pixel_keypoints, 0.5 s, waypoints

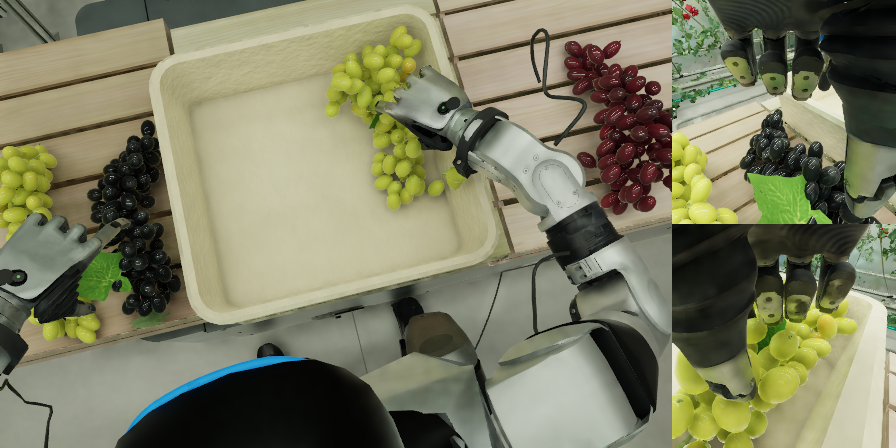R 90 -120 698, -2 9 100, 74 67 -5, 50, tips -10 -76 136, -13 -145 138, 3 -89 86, 15 -87 85, 32 -94 83. L -252 47 589, 14 18 97, 35 -93 12, 81, tips -8 56 136, -10 158 131, 9 87 86, 22 90 85, 38 96 78. Camera 1022, 0 -21 -98

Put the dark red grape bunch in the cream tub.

R641286314579302350643387347t496511501i498490497 L185545500281503499245631500t500500500i500500500
